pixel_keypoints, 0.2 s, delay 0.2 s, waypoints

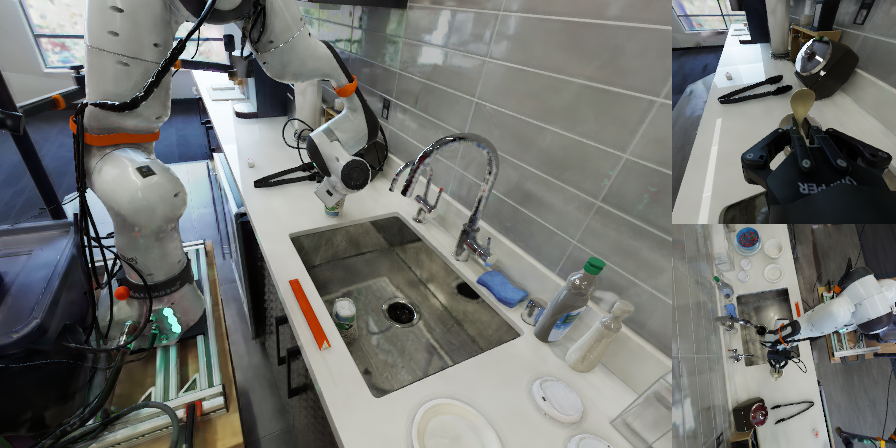R -6 -144 1067, -15 -10 98, 99 -1 15, 15. Camera 803, 6 -82 -57

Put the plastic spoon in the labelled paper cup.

R504435502489436501510436504
